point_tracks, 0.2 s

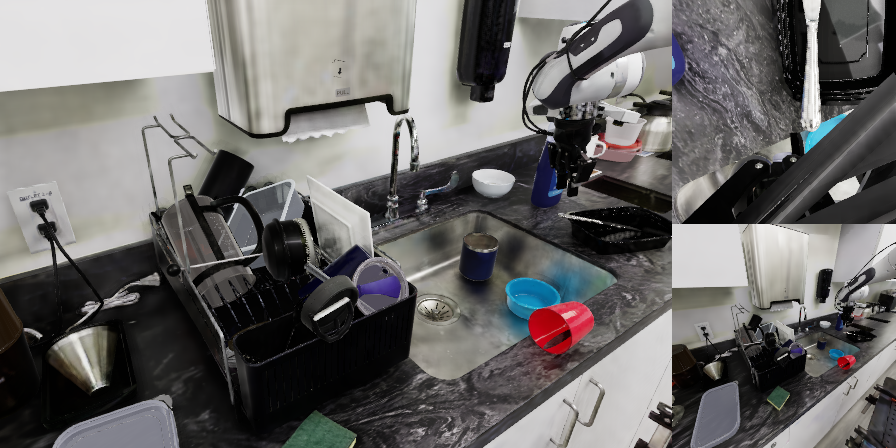R 523 -83 1009, 16 86 49, 14 47 -87, 37. Camera 690, -1 -88 -48
0: (572.3, 136.9, 0.951)
1: (559.7, 182.6, 1.034)
2: (574.6, 192.6, 0.984)

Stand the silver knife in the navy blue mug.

0: (564.3, 147.7, 0.962)
1: (558.5, 190.8, 1.045)
2: (572.8, 201.1, 0.994)
